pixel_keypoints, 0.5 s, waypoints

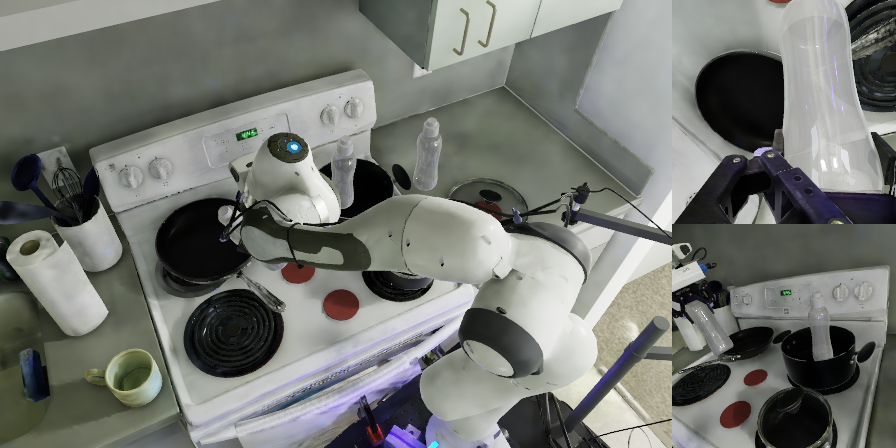R -194 21 1173, -34 42 84, -14 86 -49, 67. Camera 1147, 0 -65 -76

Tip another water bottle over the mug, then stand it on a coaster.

R467463553442483532435507545
